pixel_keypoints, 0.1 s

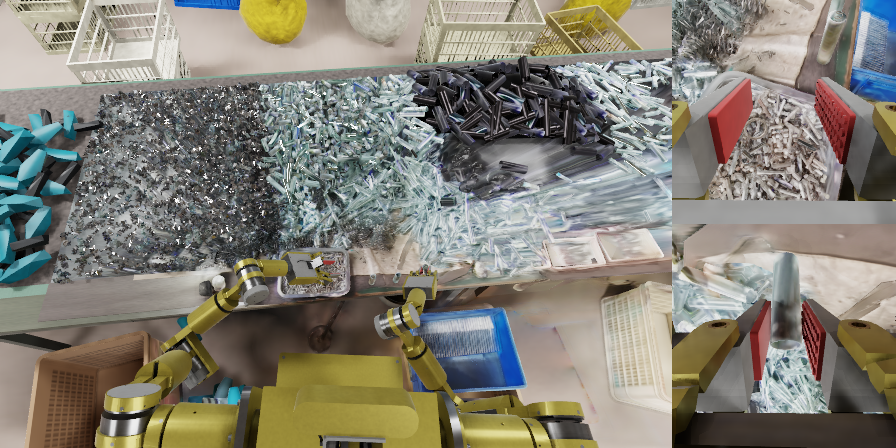R 309 161 1227, 34 -21 92, -93 6 36, 20. L -9 151 1208, 67 10 74, 35 83 -43, 43. Camera 1249, 1 -46 -89

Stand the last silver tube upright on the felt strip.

R584592500593575503584571498 L472566500502581498494552502
